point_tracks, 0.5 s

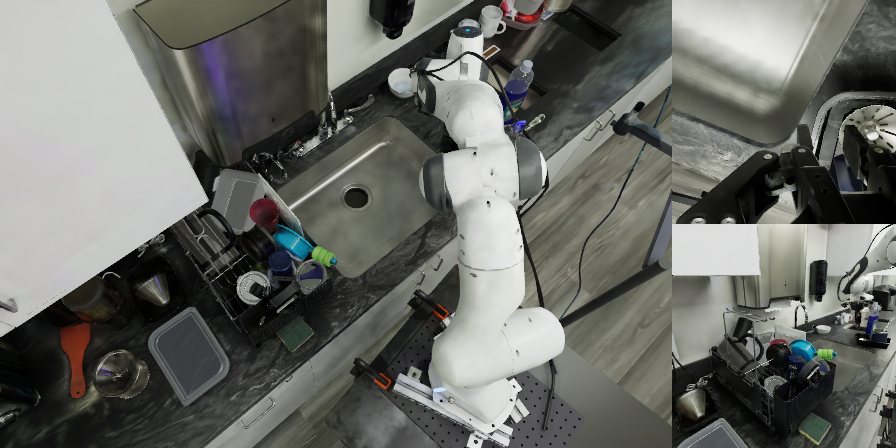R 355 -277 1388, 10 56 82, 44 -77 47, 26. Camera 1251, -1 -45 -89
0: (456.8, 102.6, 1.289)
1: (449.8, 138.2, 1.377)
2: (454.6, 128.1, 1.398)

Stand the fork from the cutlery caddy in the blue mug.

0: (444.8, 111.4, 1.247)
1: (440.7, 148.6, 1.332)
2: (445.0, 138.2, 1.354)
